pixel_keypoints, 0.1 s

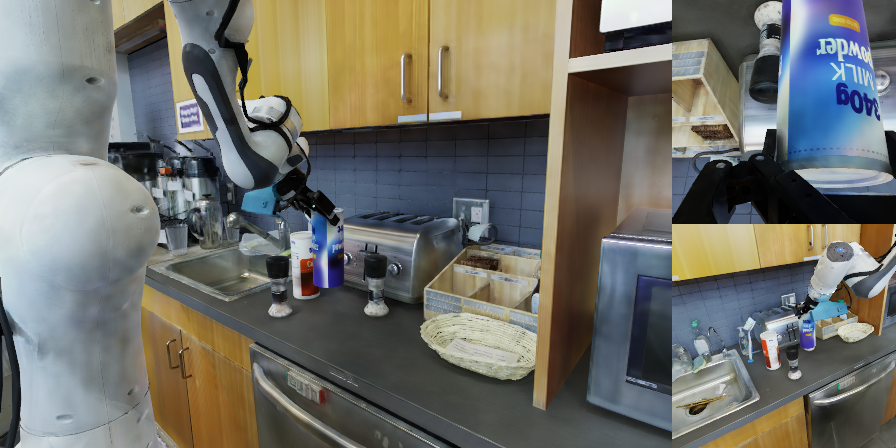R -23 -9 949, 59 60 55, -61 -13 79, 75. Camera 418, -3 -98 -19

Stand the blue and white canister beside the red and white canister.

R453472571489518590476514552
